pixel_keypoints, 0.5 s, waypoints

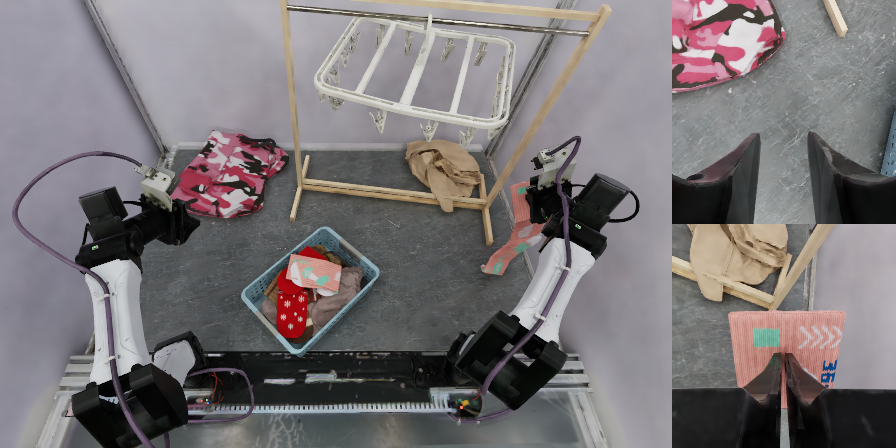R 436 -63 796, -3 -56 83, 95 -27 -15, 2. L -330 -12 798, 37 -41 83, 91 35 -23, 32. Camera 891, 2 -57 -82

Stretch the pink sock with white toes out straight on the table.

R723497420690449428698446428 L311528500363497501346487499
